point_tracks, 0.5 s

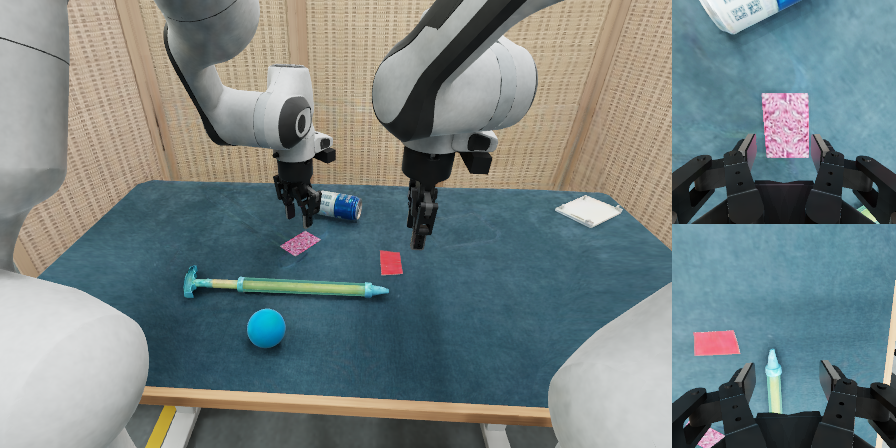R 135 11 641, -3 84 55, -7 54 -84, 56. L -86 -17 877, 0 83 56, 72 38 -58, 50. Camera 542, 0 -84 -55
0: (426.8, 165.4, 0.575)
1: (413.4, 218.7, 0.673)
2: (418.3, 243.8, 0.609)
10: (295.5, 169.7, 0.811)
11: (309.0, 222.5, 0.857)
12: (289.0, 211.3, 0.897)

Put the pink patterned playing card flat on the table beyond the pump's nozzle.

0: (432.7, 166.5, 0.568)
1: (419.8, 220.2, 0.665)
2: (425.9, 245.9, 0.602)
10: (300.6, 175.3, 0.823)
11: (313.8, 227.1, 0.869)
12: (293.1, 216.5, 0.908)
